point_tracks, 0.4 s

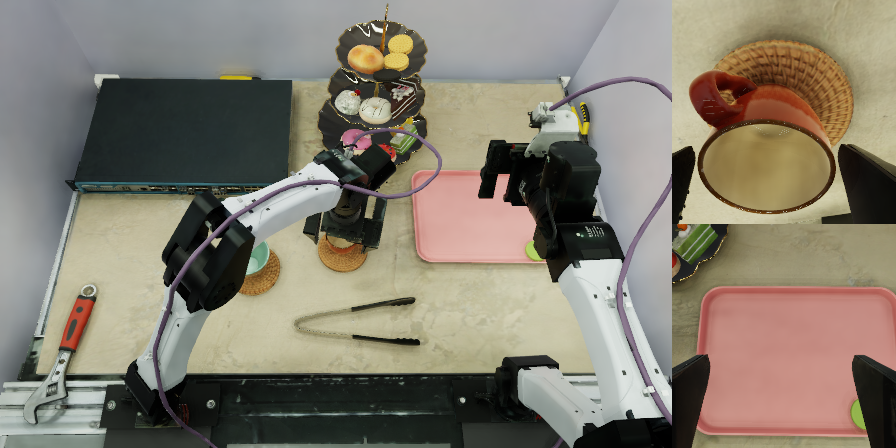R 297 -88 861, -1 -59 81, 100 0 1, 87. L 11 31 1010, 2 26 97, 98 20 -7, 87. Camera 954, 1 -47 -88
0: (536.5, 211.9, 0.764)
1: (481.4, 171.2, 0.860)
2: (545.0, 171.4, 0.862)
10: (341.1, 223.9, 0.894)
11: (368.1, 245.4, 1.007)
12: (315.0, 234.3, 1.014)

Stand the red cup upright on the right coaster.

0: (536.4, 211.9, 0.764)
1: (481.3, 171.2, 0.860)
2: (545.1, 171.3, 0.861)
10: (341.0, 214.9, 0.819)
11: (371.2, 238.0, 0.931)
12: (313.8, 226.4, 0.939)
